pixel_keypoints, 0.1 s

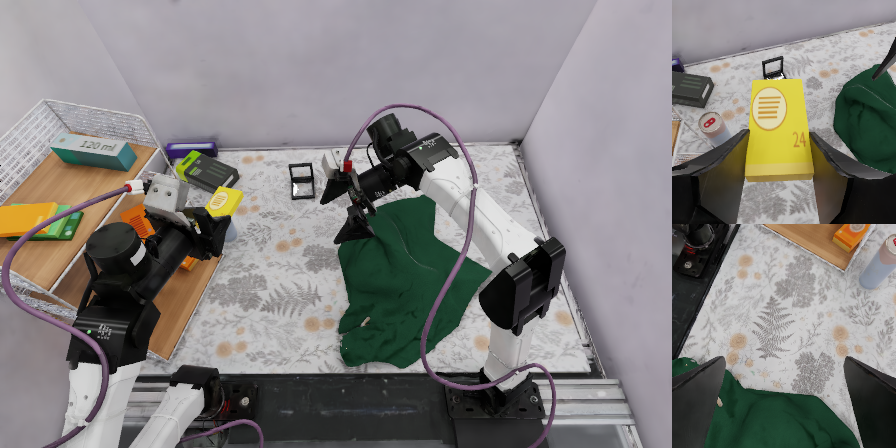R -10 -11 742, -86 45 23, -29 -81 51, 92. L -216 -16 656, 33 -71 63, 94 25 -22, 48. Camera 903, -3 -55 -84

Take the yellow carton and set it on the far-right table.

R549452498504532487486465492 L343565527404499503394489493
